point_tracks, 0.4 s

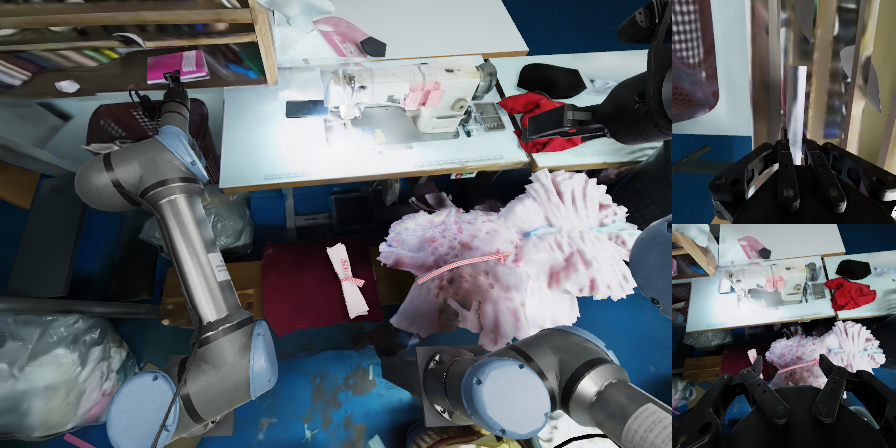R 332 -135 446, -4 -7 100, 100 -2 4, 87. L -536 -502 989, -20 -87 45, 0 -46 -89, 18. Camera 810, 2 -40 -92
0: (636.6, 111.0, 0.326)
1: (518.5, 135.8, 0.443)
2: (586.3, 135.6, 0.448)
10: (176.7, 100.2, 0.935)
11: (175.8, 71.2, 0.972)
12: (181.1, 81.3, 1.006)

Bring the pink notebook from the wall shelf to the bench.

10: (175.5, 109.8, 0.914)
11: (176.5, 82.1, 0.959)
12: (179.5, 87.5, 0.977)
